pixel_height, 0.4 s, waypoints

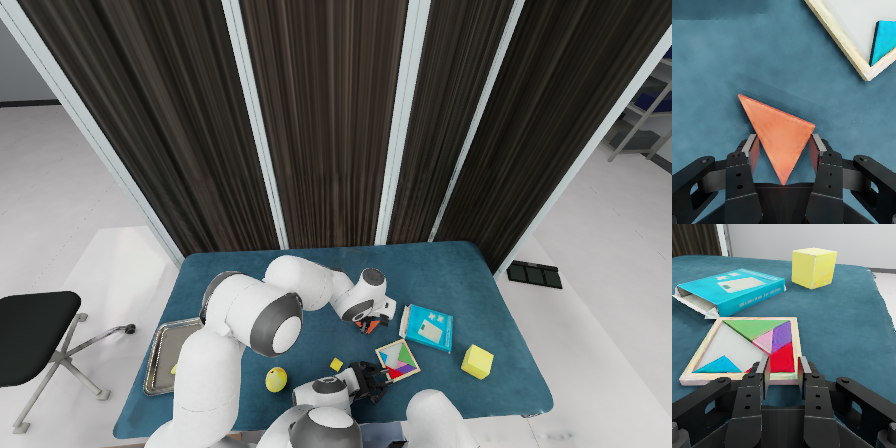R 161 1065 291, 87 37 31, 34 0 -94, 26. L 108 1063 476, 0 100 -1, -35 -1 -94, 44. Camera 1090, -1 72 69, 100 1 0

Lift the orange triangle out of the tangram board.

R380380000499499505499 L364326023500503500480
